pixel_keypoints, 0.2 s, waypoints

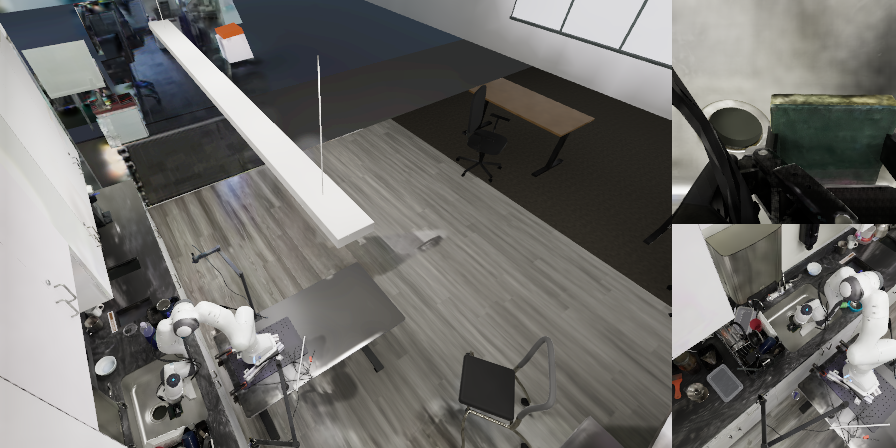R -941 1090 2064, -24 77 59, 53 61 -58, 73. Camera 2381, 0 -69 -72

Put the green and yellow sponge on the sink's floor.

R340769517340777511342790523
